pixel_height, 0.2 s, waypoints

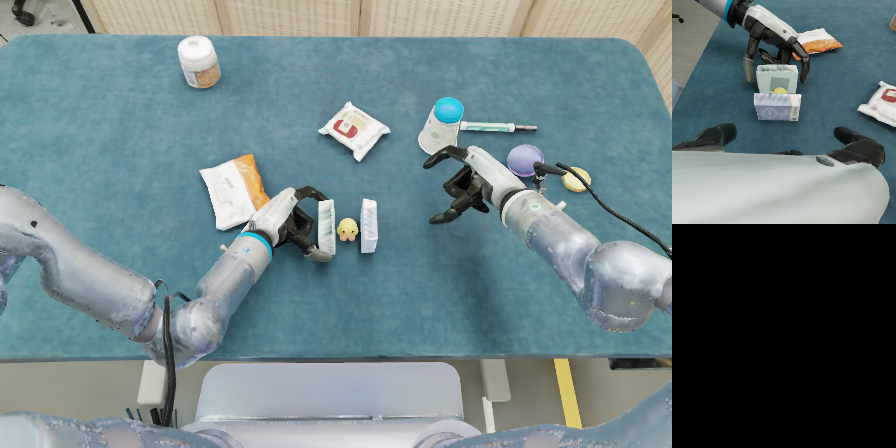R 153 595 393, -85 53 -1, -1 0 100, 90, tips -18 81 126, -32 158 128, -32 79 86, -47 75 74, -63 69 70. L -5 680 376, 85 53 1, -1 0 100, 91, tips 5 75 130, 20 154 137, 27 73 101, 42 71 88, 56 65 74. Camera 708, 2 87 49, 100 -2 0

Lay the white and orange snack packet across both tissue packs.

R432192113500500500506t500500500i500500500 L322227032500500500507t500500500i500500500
